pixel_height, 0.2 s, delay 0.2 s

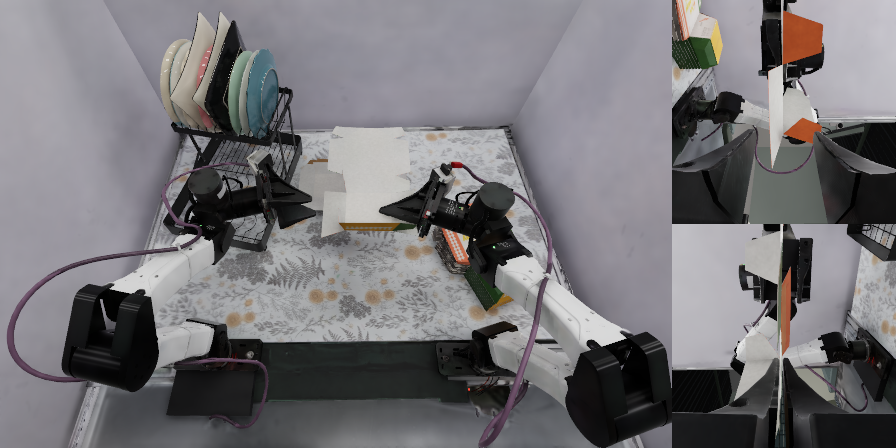R 87 555 367, -91 2 41, 1 100 -2, 2. L -69 558 383, 98 -2 22, -3 -100 1, 47. Camera 849, -2 86 52, 100 2 0

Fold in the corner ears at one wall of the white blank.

R387209294500500500498 L327212288500481501501
